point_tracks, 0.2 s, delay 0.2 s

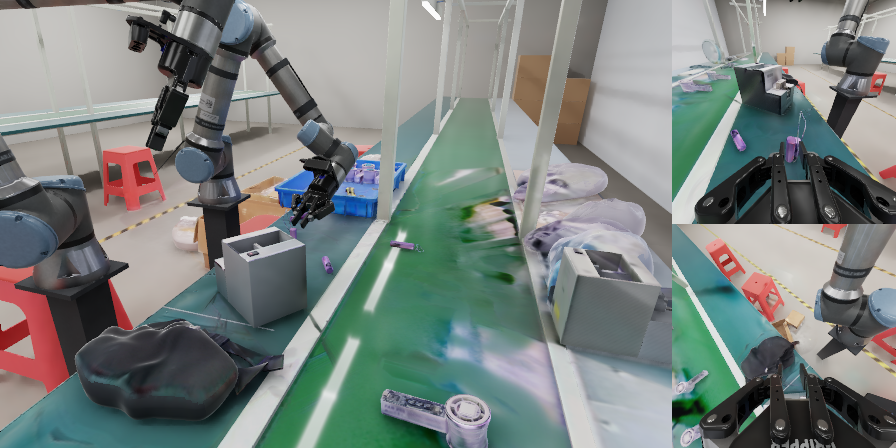R -305 -137 694, -35 94 -1, -51 -18 84, 31. L -99 -6 1115, -44 70 -56, -88 -21 42, 26. Camera 477, 1 -93 -36
0: (180.4, 76.2, 0.695)
1: (157.4, 142.7, 0.672)
2: (153.2, 142.4, 0.715)
10: (319.9, 192.8, 1.182)
11: (292.5, 220.1, 1.124)
12: (306.7, 223.6, 1.105)

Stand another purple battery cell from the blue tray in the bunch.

0: (180.5, 76.3, 0.695)
1: (157.4, 142.8, 0.672)
2: (153.2, 142.4, 0.716)
10: (316.1, 176.6, 1.173)
11: (293.0, 205.7, 1.109)
12: (308.9, 211.4, 1.107)
